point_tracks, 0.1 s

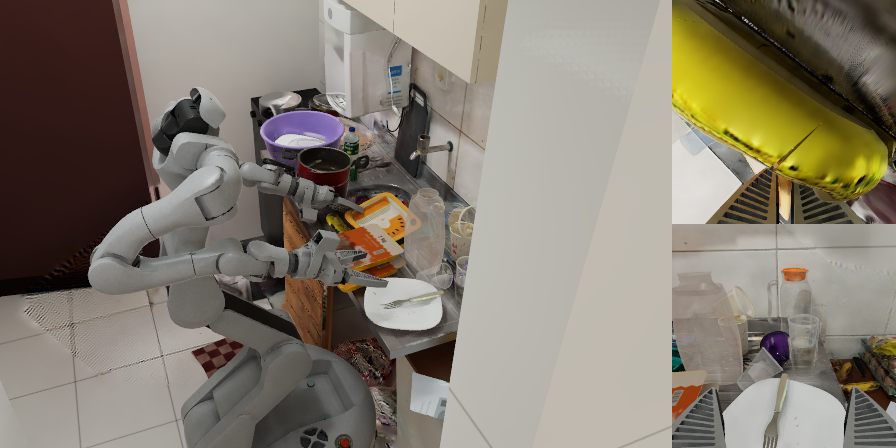R 100 120 1684, 86 10 50, 38 53 -76, 119. L 79 -47 2200, 90 29 31, -38 19 91, 12. Camera 1234, 0 -83 -56
0: (334.9, 266.1, 1.624)
1: (363.0, 254.2, 1.736)
2: (384.9, 284.8, 1.631)
10: (327.4, 200.1, 2.162)
11: (356.7, 211.6, 2.214)
12: (360.5, 209.7, 2.186)

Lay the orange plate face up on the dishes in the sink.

10: (327.3, 199.3, 2.152)
11: (356.9, 208.8, 2.207)
12: (360.1, 206.7, 2.185)
